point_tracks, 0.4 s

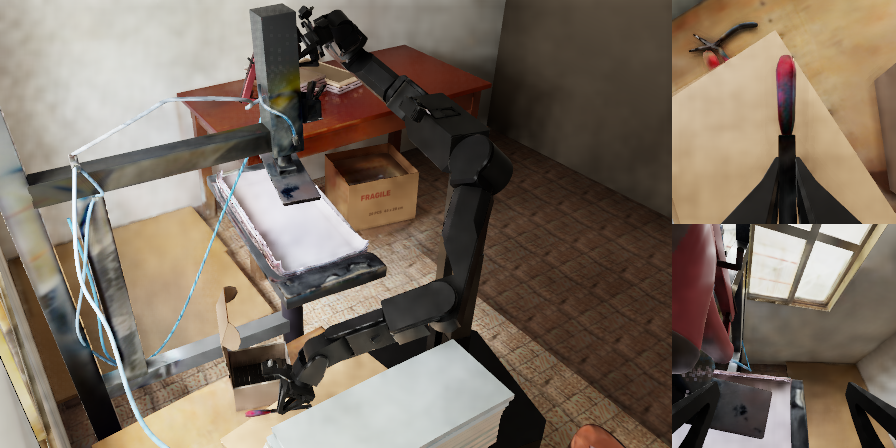R -137 -476 1698, -87 50 -4, -43 -70 57, 99. L -131 446 1472, -51 82 25, -21 -40 89, 12. Camera 1330, 0 -83 -56
0: (324.3, 32.8, 1.703)
1: (295.4, 65.4, 1.664)
2: (279.0, 42.3, 1.732)
10: (306.8, 370.2, 1.442)
11: (281.2, 403.8, 1.486)
12: (282.9, 412.6, 1.458)

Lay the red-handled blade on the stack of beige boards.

10: (310.3, 372.7, 1.440)
11: (288.6, 408.1, 1.485)
12: (291.7, 414.1, 1.470)
